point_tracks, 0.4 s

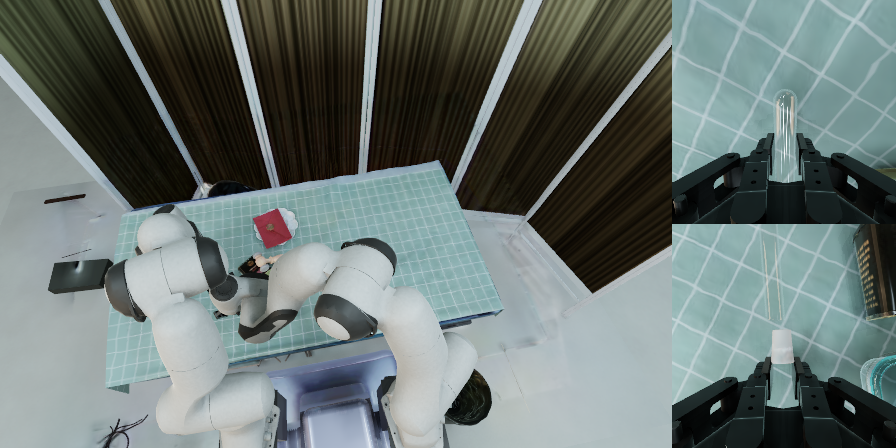R -343 290 1196, -17 38 91, 82 -46 35, 17. L -470 179 1292, 15 67 73, 77 -54 34, 19. Camera 1216, -1 -54 -84
0: (232.2, 302.6, 1.087)
1: (230.6, 311.9, 1.189)
2: (240.6, 306.0, 1.202)
10: (194.1, 252.7, 1.205)
11: (213.2, 269.5, 1.299)
12: (203.8, 275.7, 1.285)

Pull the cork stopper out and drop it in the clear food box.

0: (239.5, 288.1, 1.051)
1: (235.6, 301.2, 1.148)
2: (241.6, 299.2, 1.156)
10: (195.3, 254.6, 1.216)
11: (216.5, 269.3, 1.314)
12: (202.4, 278.7, 1.294)
